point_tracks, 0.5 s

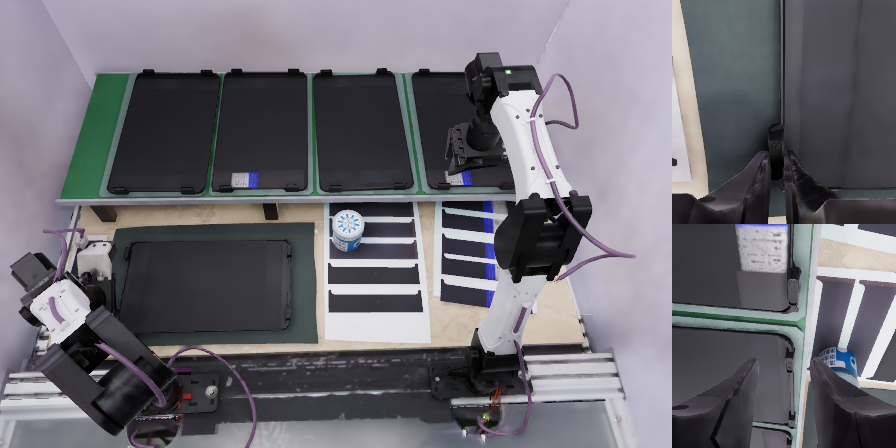R 241 -123 958, 8 37 93, 4 93 -37, 33. L -455 184 958, -2 8 100, 100 -3 2, 10. Camera 963, 3 -50 -87
0: (464.8, 130.7, 0.847)
1: (452.8, 151.9, 0.968)
2: (456.2, 174.9, 0.948)
10: (82.0, 321.6, 0.839)
11: (119.8, 314.0, 0.959)
12: (105.1, 314.5, 0.958)

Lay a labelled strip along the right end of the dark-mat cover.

0: (485.3, 163.7, 0.854)
1: (454.3, 180.9, 0.975)
2: (480.0, 203.4, 0.957)
10: (81.5, 321.0, 0.836)
11: (124.5, 313.3, 0.957)
12: (99.4, 314.2, 0.955)
